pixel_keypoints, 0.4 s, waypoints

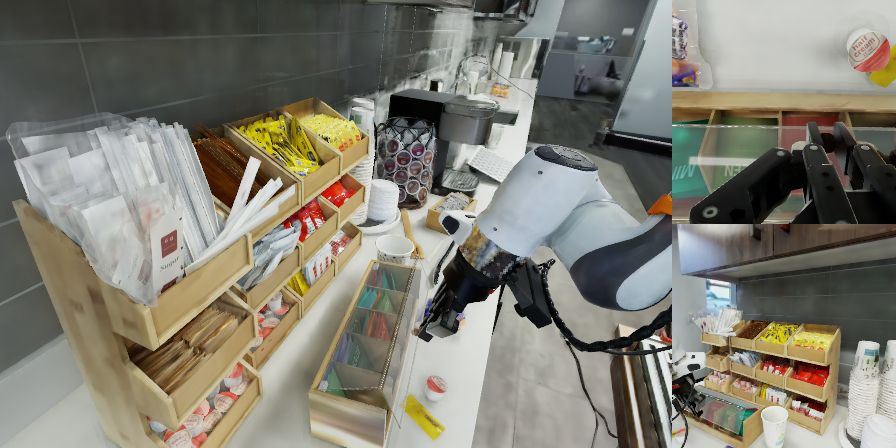R 154 180 641, -36 75 55, -32 46 -83, 16. Camera 559, 5 -88 -48

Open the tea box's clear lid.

R628547460586616455585628474
